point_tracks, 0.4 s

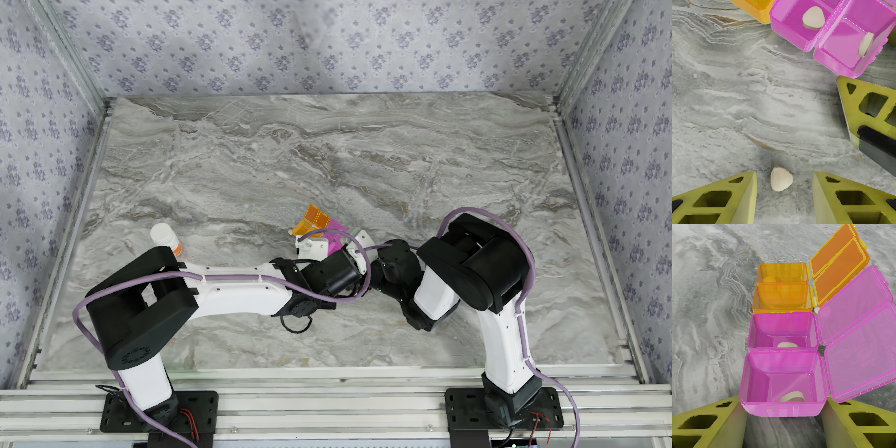R 10 72 1056, -71 -28 65, 62 -68 39, 38. L -45 123 1012, 4 0 100, 100 4 -4, 26. Camera 963, -1 -50 -87
0: (385.2, 278.3, 0.979)
1: (332.1, 268.3, 1.045)
2: (349.2, 248.8, 1.068)
10: (307.3, 293.6, 0.893)
11: (324.7, 286.0, 1.011)
12: (301.7, 284.9, 1.013)

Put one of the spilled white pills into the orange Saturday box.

0: (385.2, 278.4, 0.978)
1: (337.7, 261.9, 1.052)
2: (343.7, 255.1, 1.060)
10: (308.3, 296.3, 0.903)
11: (324.4, 289.5, 1.022)
12: (301.1, 288.2, 1.023)
